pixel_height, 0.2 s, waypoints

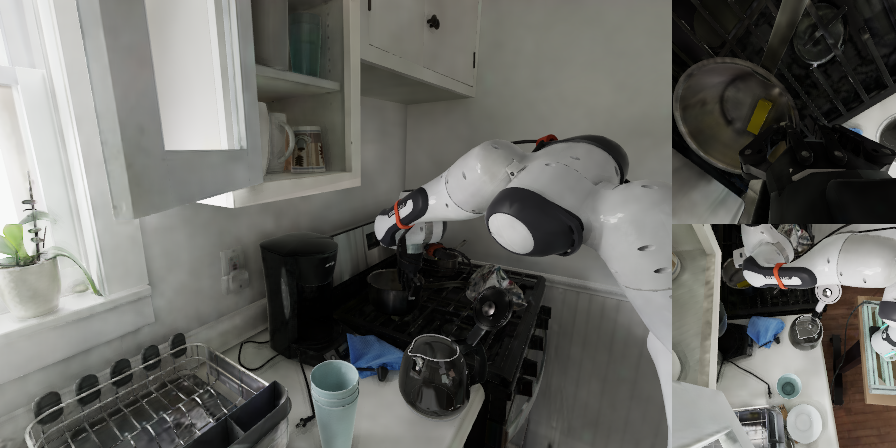R 215 460 943, 0 100 9, 21 9 -97, 32. Camera 566, 0 22 97, 100 2 0

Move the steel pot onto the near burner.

R406299100501499502469
